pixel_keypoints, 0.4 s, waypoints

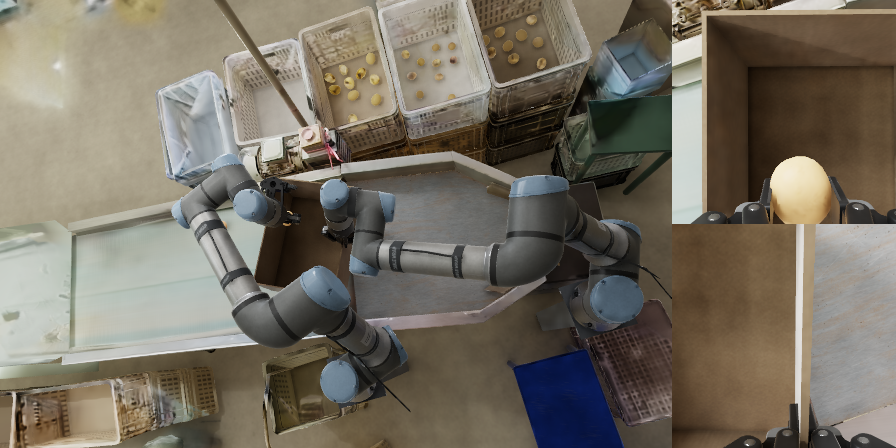R 27 61 1488, 10 45 89, 97 14 -19, 5. L -151 -14 1473, 20 11 97, 97 13 -22, 40. Camera 1607, -27 -23 -94

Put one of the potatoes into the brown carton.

R505503500506528500512530501 L462501592475507588469506582
